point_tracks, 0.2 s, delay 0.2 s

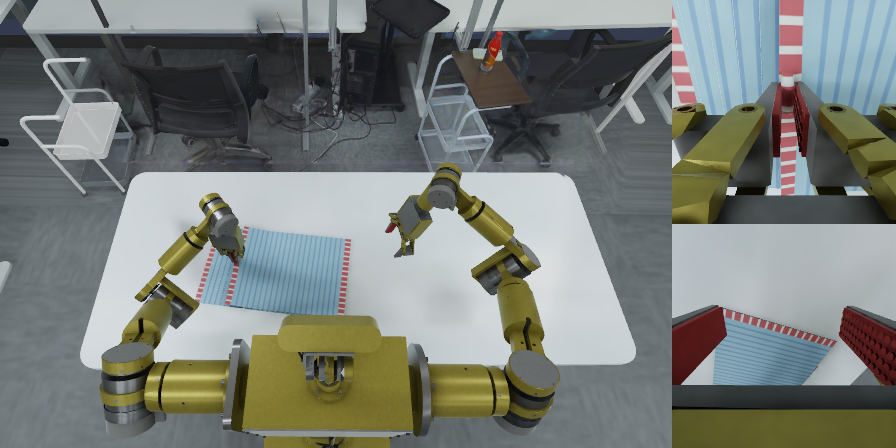R 179 63 1266, -29 54 79, 24 84 -48, 82. L -348 118 1383, -3 50 86, 99 10 -3, 9. Camera 1320, 2 -49 -87
0: (409.0, 223.6, 1.170)
1: (387.7, 230.3, 1.290)
2: (397.6, 258.0, 1.241)
10: (228.4, 242.0, 1.279)
11: (239.7, 258.5, 1.382)
12: (231.6, 257.7, 1.383)

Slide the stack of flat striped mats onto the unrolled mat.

0: (408.9, 223.6, 1.170)
1: (387.7, 230.1, 1.291)
2: (397.6, 258.2, 1.241)
10: (220.1, 241.6, 1.279)
11: (230.7, 257.9, 1.383)
12: (225.0, 257.3, 1.383)
